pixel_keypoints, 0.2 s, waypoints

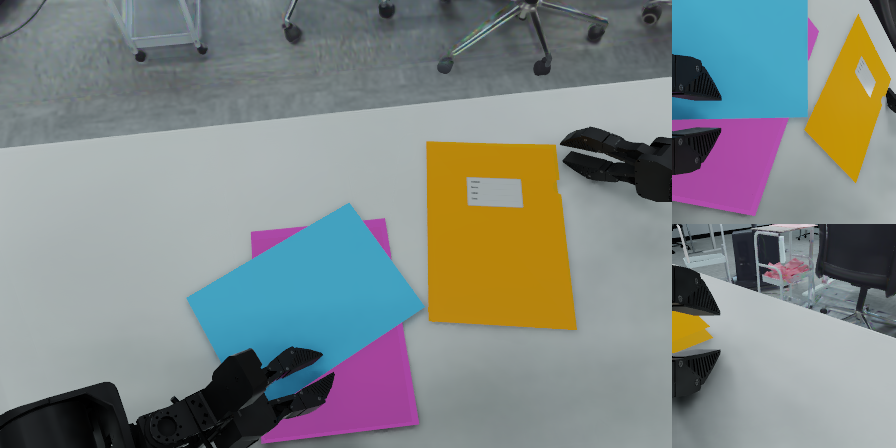R 405 -128 863, -58 -32 74, 40 68 61, 34. L -26 207 708, 62 -11 77, 54 78 -33, 27. Camera 770, 0 -39 -92

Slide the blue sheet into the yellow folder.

R803415500728371498733410502 L418767500491742499472695501
